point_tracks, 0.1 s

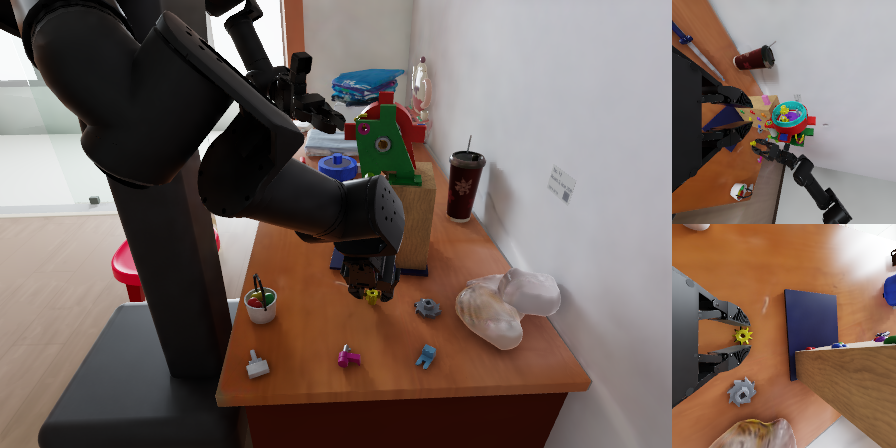R 72 139 794, 11 50 86, 98 10 -18, 34. L 2 -244 1000, 63 56 -54, -77 33 -55, 24. Camera 552, -1 -86 -51
0: (370.1, 269.5, 0.691)
1: (358.8, 291.7, 0.799)
2: (385.7, 295.2, 0.789)
10: (308.7, 107.3, 1.064)
11: (330.0, 128.5, 0.987)
12: (343.6, 125.0, 1.012)

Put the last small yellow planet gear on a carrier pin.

0: (370.1, 265.8, 0.687)
1: (360.5, 288.9, 0.794)
2: (384.0, 291.8, 0.786)
10: (307.3, 107.6, 1.059)
11: (328.5, 128.4, 0.980)
12: (344.5, 123.2, 1.009)
